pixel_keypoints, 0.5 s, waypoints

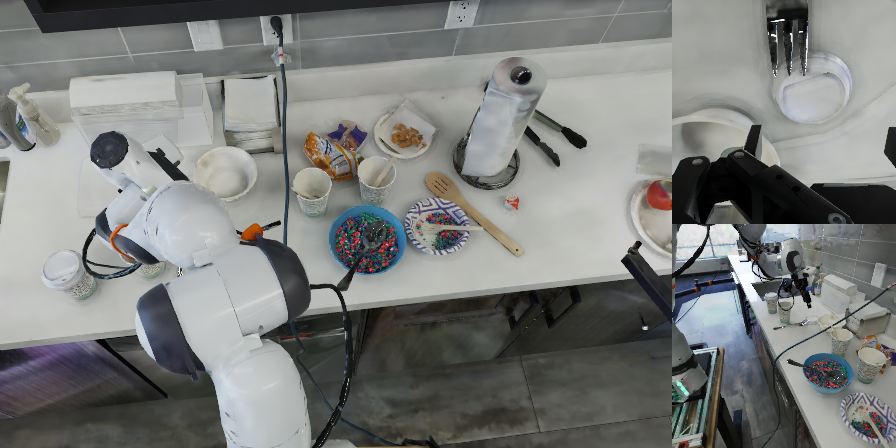R -379 -63 1327, 1 19 98, -100 -6 2, 88. Camera 1268, 1 -46 -89

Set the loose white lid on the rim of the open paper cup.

R319432531358462526310457527
